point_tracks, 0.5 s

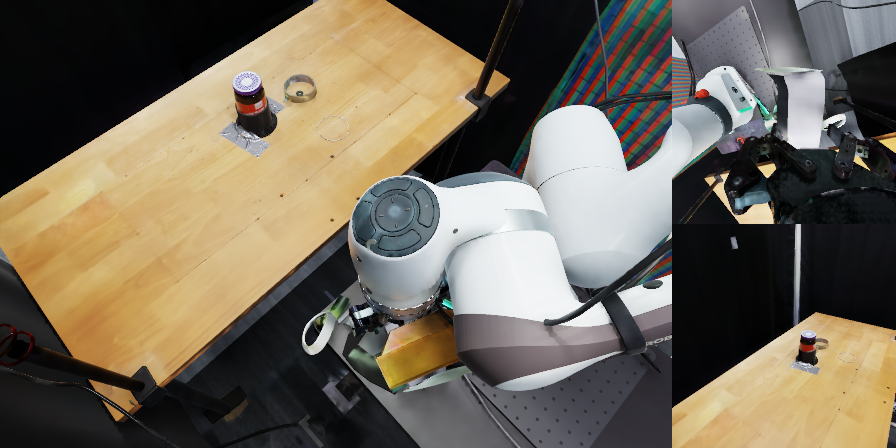R 101 137 648, 16 41 90, -93 37 -1, 87. Camera 851, 0 -46 -89
0: (401.9, 294.5, 0.540)
1: (436.8, 302.5, 0.648)
2: (370.1, 329.3, 0.647)

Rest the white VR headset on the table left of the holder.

0: (408.3, 298.9, 0.570)
1: (439.1, 306.2, 0.679)
2: (375.2, 331.7, 0.676)
